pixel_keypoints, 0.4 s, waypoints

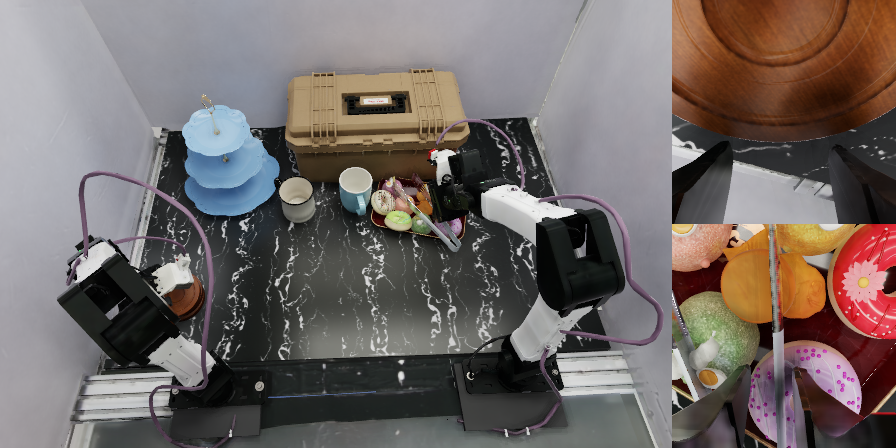R 260 -30 1033, -20 -2 98, 93 -33 18, 23. L -439 196 949, 12 46 88, 44 77 -47, 52. Camera 934, -2 -52 -86

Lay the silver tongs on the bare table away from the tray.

R627483501597487501610480500 L278602500313645502307609498
